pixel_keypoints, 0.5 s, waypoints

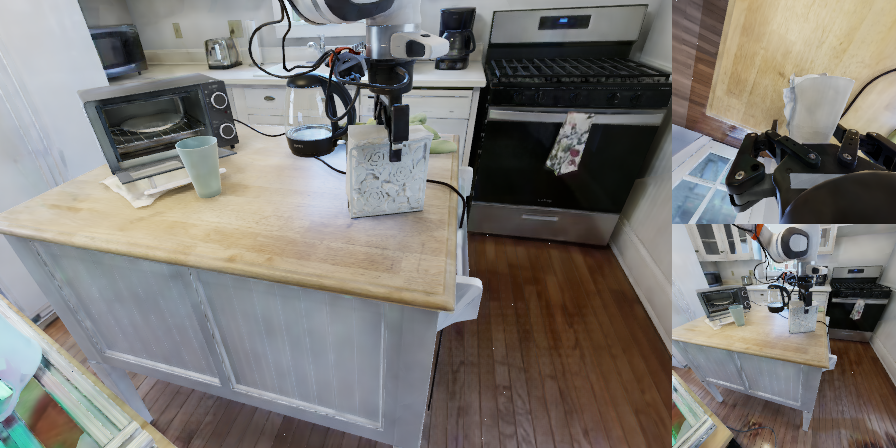R 101 -137 679, 5 85 53, -13 -52 85, 88. Camera 383, -5 -84 -53

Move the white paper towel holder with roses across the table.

R553294495559408495544379496
